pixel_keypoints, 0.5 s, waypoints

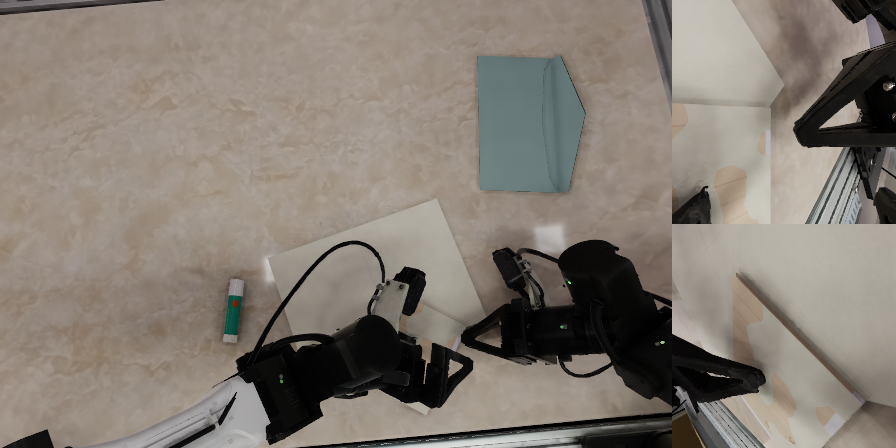R 176 146 690, -78 20 60, 63 31 71, 0. L 125 166 676, 81 5 58, 58 9 -81, 92. Camera 752, -2 -25 -97

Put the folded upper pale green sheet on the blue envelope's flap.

R731657501632667500638670500 L527712469641719465572676476
